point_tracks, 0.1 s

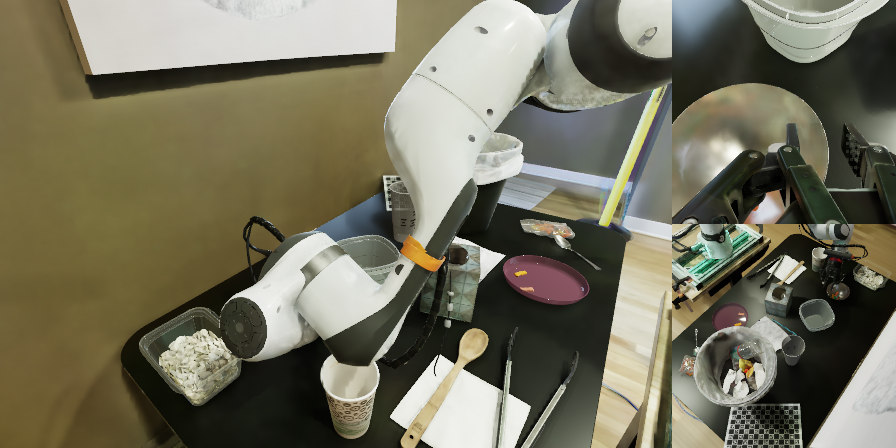R -5 176 710, 30 17 94, 92 22 -33, 34. Camera 545, -3 -89 -46
0: (313.0, 312.8, 0.598)
1: (322.0, 304.9, 0.719)
2: (345.6, 312.8, 0.701)

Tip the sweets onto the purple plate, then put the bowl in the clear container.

0: (315.2, 312.6, 0.598)
1: (330.8, 307.9, 0.714)
2: (339.6, 311.0, 0.707)
